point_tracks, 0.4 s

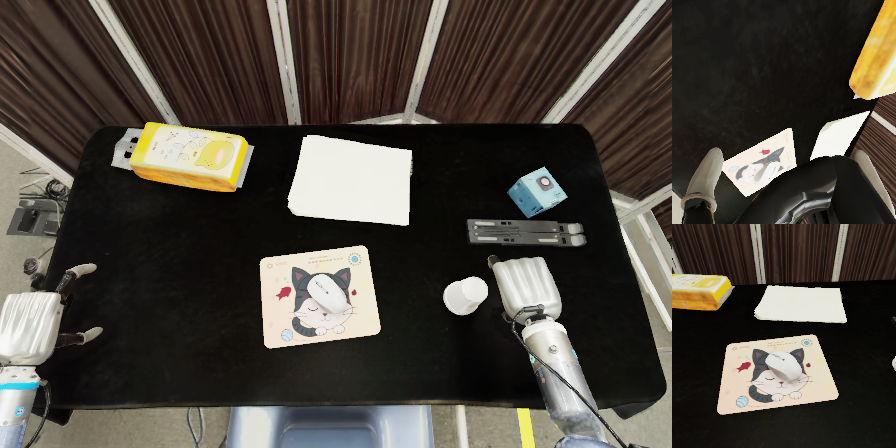R 307 123 687, -10 28 96, -18 -95 26, 81, tips -21 77 134, -33 144 142, -31 77 86, -48 80 77, -59 83 58. L -430 137 651, 45 -12 88, -1 -99 -12, 101, tips 12 72 135, 24 163 139, 27 84 83, 38 88 64, 54 84 56. Camera 854, -1 -37 -93
0: (540.7, 281.5, 0.572)
1: (508.3, 317.1, 0.674)
2: (492.5, 263.0, 0.700)
3: (-0.021, 0.077, 0.134)
4: (-0.033, 0.144, 0.142)
5: (-0.031, 0.077, 0.086)
6: (-0.048, 0.080, 0.077)
7: (-0.059, 0.083, 0.058)
10: (9.2, 325.6, 0.545)
11: (89.9, 267.8, 0.643)
12: (96.4, 333.8, 0.658)
13: (0.012, 0.072, 0.135)
14: (0.024, 0.163, 0.139)
15: (0.027, 0.084, 0.083)
16: (0.038, 0.088, 0.064)
17: (0.054, 0.084, 0.056)

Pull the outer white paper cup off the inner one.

0: (512.3, 269.4, 0.595)
1: (493.0, 309.1, 0.690)
2: (476.7, 262.2, 0.723)
3: (-0.021, 0.080, 0.133)
4: (-0.033, 0.141, 0.142)
